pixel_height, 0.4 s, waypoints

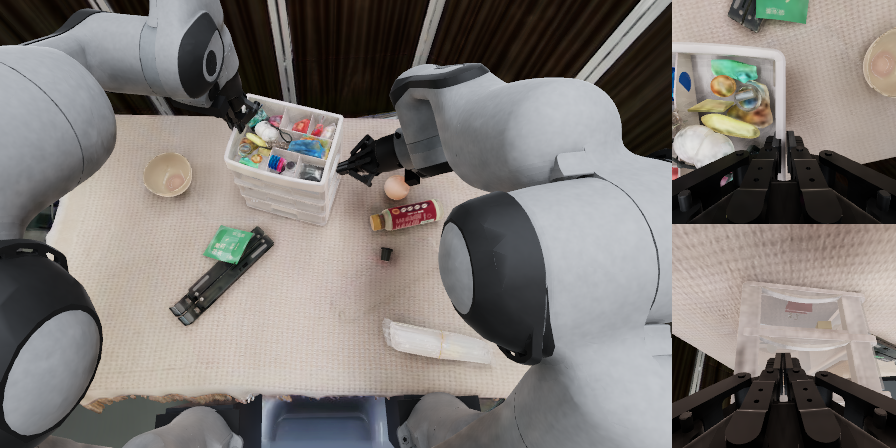R 22 737 429, -78 62 7, -9 0 -100, 1. L -202 619 463, 1 100 0, -96 0 27, 5. Camera 842, 0 93 37, 100 -1 0

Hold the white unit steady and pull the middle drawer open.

R337182106500499500499 L238128215499500500495
